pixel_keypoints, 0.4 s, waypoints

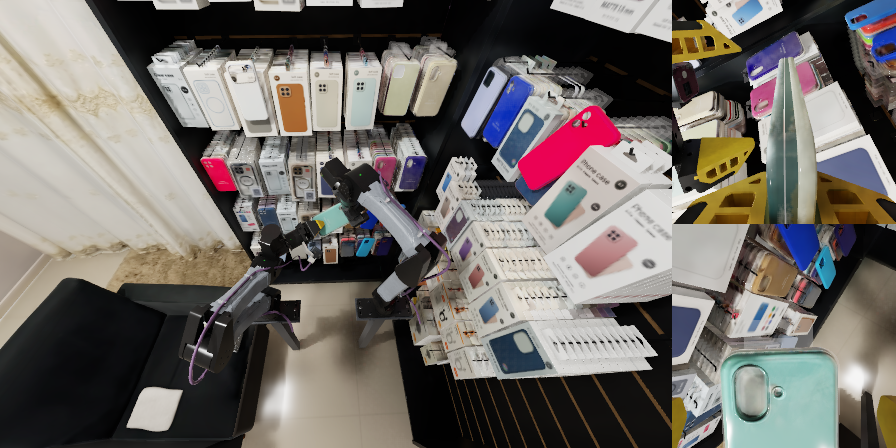R 50 -59 776, 8 13 99, 50 85 -15, 92. L -53 4 788, 84 -45 32, -22 26 94, 14. Camera 1181, 2 -61 -80

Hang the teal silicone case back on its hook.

R512468541502456531520499540 L455526501485503495486501508
